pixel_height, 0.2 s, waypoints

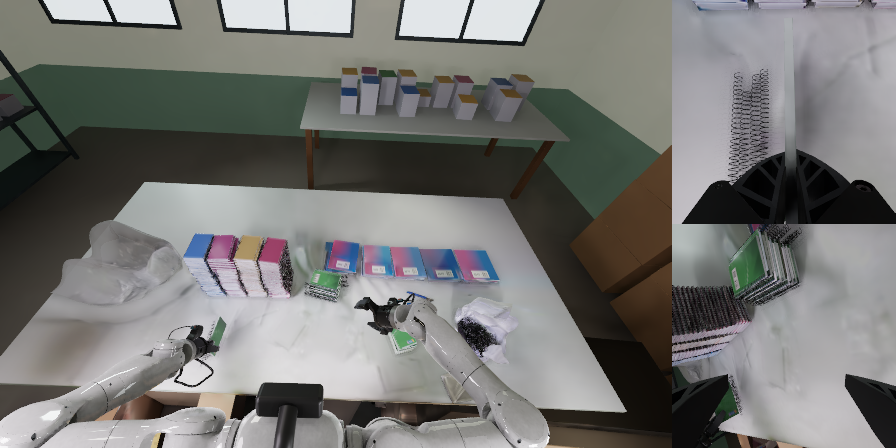R 132 980 463, -60 71 38, 60 71 -38, 88. L -446 1116 409, 12 86 49, 99 -9 -9, 6. Camera 1206, 2 72 69, 100 -3 0

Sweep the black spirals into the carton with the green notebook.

R362317226500500501501 L212344087499500501497
